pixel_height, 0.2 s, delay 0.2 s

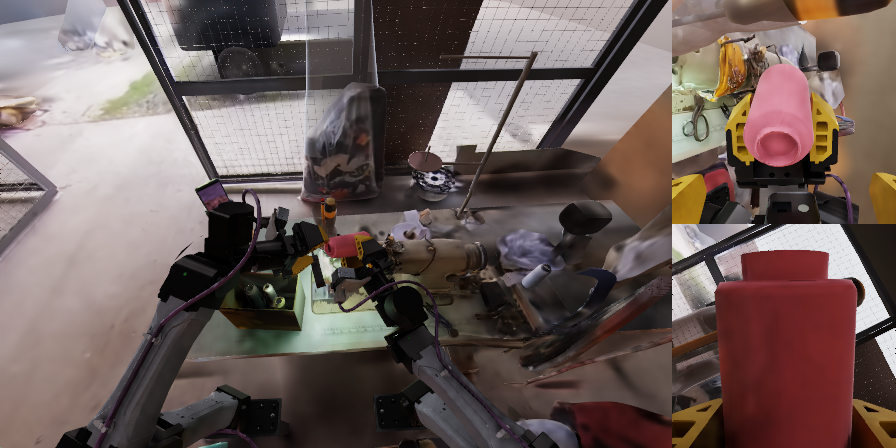R 31 512 357, -49 -24 84, 44 -90 0, 52. L -52 465 317, 82 41 40, 45 -89 0, 81. Camera 1196, -1 77 64, 100 2 0

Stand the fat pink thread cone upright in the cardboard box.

R352246686501500501460 L315250729499499501501
